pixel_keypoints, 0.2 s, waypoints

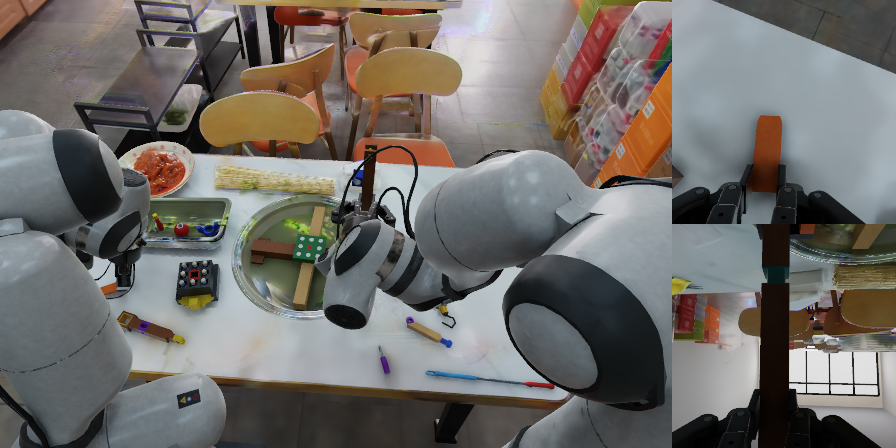R 69 -55 976, 15 -58 80, -99 -13 10, 25. L -526 145 1079, -36 68 64, -32 -74 60, 24. Camera 952, 0 -63 -78

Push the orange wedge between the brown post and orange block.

R525511500535464501527463499 L285531474282574469283584482
